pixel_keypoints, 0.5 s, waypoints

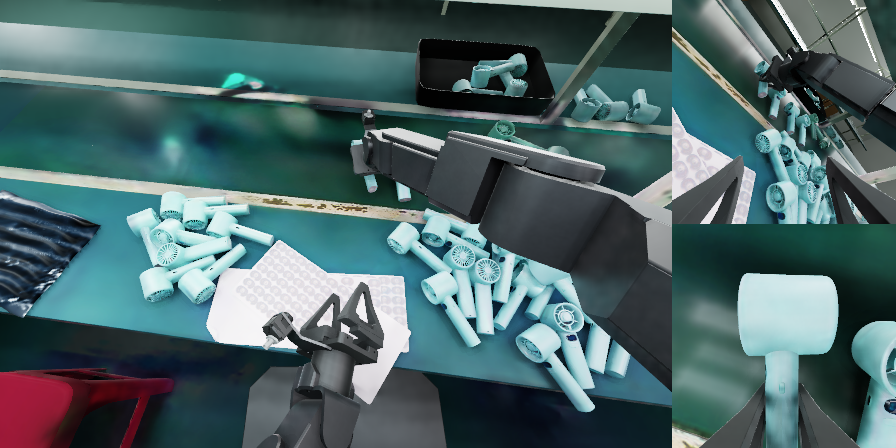R 79 -145 759, -10 7 99, 98 -15 11, 22. L 18 109 451, 23 -74 64, 61 -40 -68, 65. Base. Camera 636, 0 -50 -87

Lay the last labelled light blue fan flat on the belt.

R545396515531419515538418511 L494733500533595497495617503 B500500500
